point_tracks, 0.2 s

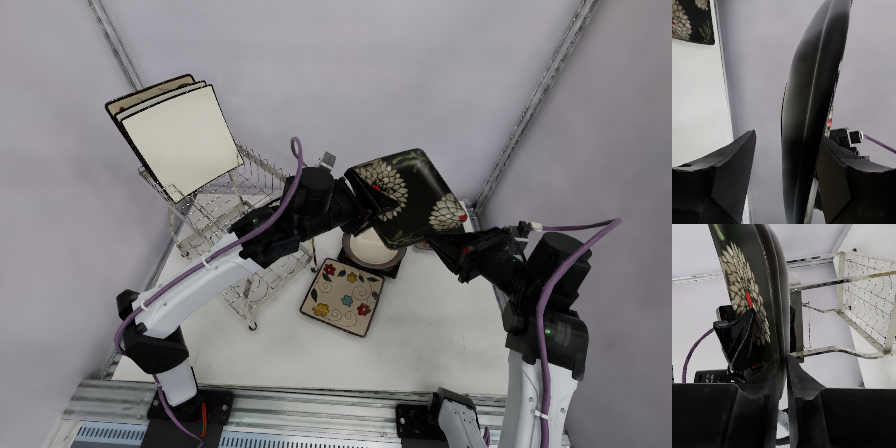R 185 24 551, -47 -53 70, 7 77 63, 5. L 96 -30 596, 73 -32 60, 41 -50 -77, 50. Camera 874, 1 -64 -77
0: (488.7, 279.7, 0.467)
1: (435.9, 231.9, 0.543)
2: (434.0, 241.9, 0.559)
10: (340.6, 228.7, 0.524)
11: (393.2, 199.2, 0.569)
12: (374.8, 217.8, 0.622)

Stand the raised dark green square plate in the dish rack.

0: (488.7, 279.7, 0.467)
1: (435.7, 233.0, 0.545)
2: (434.2, 240.9, 0.558)
10: (341.3, 223.6, 0.523)
11: (388.1, 199.5, 0.583)
12: (380.6, 207.6, 0.606)
